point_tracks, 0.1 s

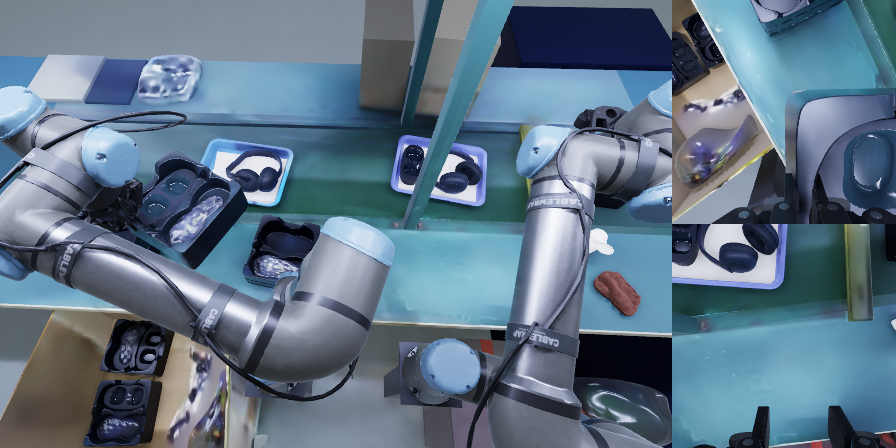R 479 -70 762, 3 30 95, 99 14 -8, 42. L -423 -2 736, 1 46 89, 51 -77 39, 11. Camera 1068, -1 -46 -89
0: (594.5, 166.5, 0.647)
1: (542.7, 189.8, 0.764)
2: (572.6, 193.6, 0.759)
10: (98.6, 191.7, 0.630)
11: (139.0, 217.4, 0.742)
12: (128.2, 228.7, 0.730)

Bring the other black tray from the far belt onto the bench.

0: (594.5, 166.5, 0.648)
1: (542.7, 189.8, 0.764)
2: (572.6, 193.6, 0.759)
10: (65.9, 231.4, 0.653)
11: (108.0, 251.6, 0.764)
12: (101.8, 259.6, 0.755)
